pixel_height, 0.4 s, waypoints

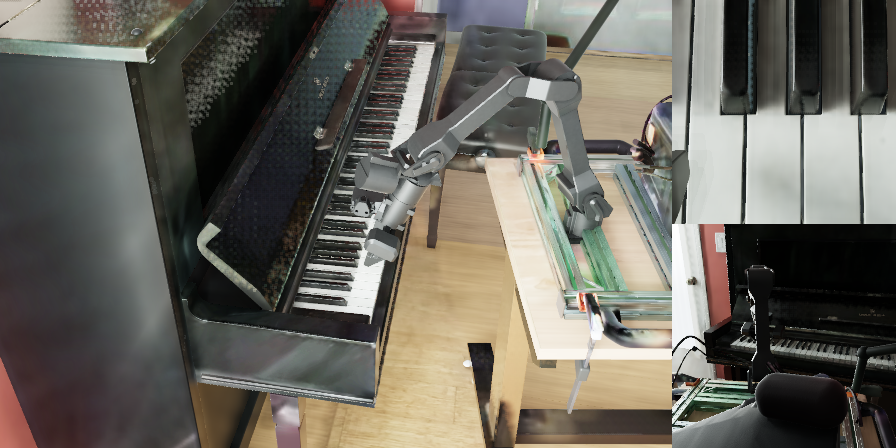R 69 892 1123, -39 92 9, 19 -1 98, 86. Camera 918, 0 60 80, 100 0 0

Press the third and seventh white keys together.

R370255026500500500499
